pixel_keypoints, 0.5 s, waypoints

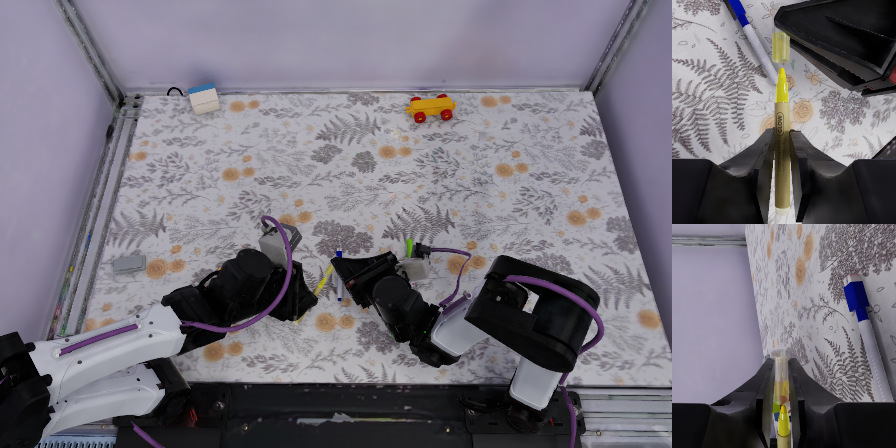R 9 73 990, -42 -61 67, 29 61 74, 12. L -50 129 950, 64 -16 75, 77 21 -61, 10. Camera 978, -3 -50 -87

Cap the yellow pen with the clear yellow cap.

R533631501502556504506565496 L422637499476611502468606496
